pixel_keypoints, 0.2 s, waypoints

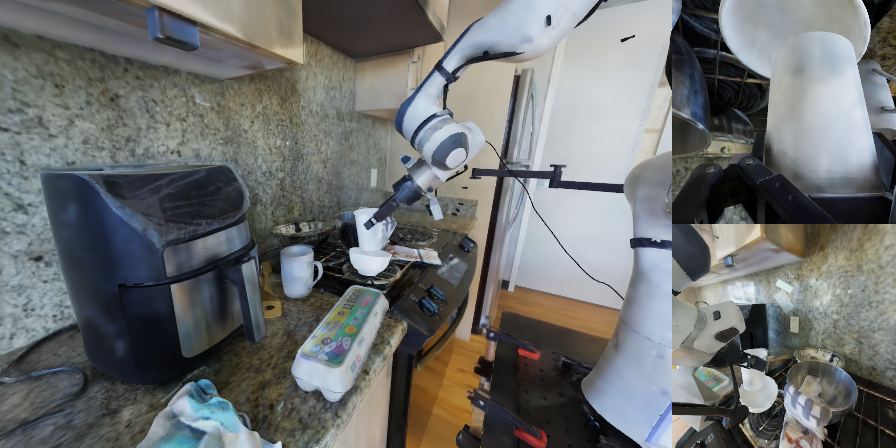R 94 -1 767, -68 62 38, -30 23 -93, 77. Camera 385, 1 -97 -26

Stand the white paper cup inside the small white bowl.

R565457508536491513530504505
